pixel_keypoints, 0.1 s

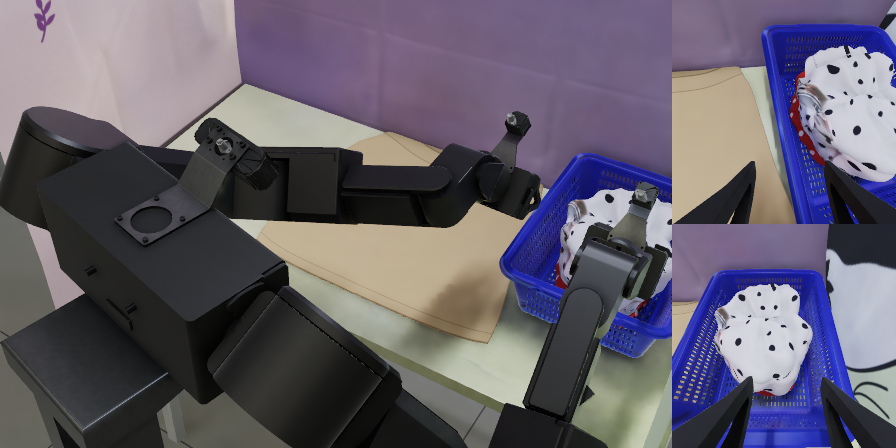R 401 39 1201, 47 -10 87, 83 37 -41, 53. L 277 -42 1334, 59 19 78, 71 34 -62, 53. Base. Camera 1027, 0 -75 -66

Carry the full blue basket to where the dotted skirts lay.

R776562500766527501822560499 L643430496702468496660442498 B500500500
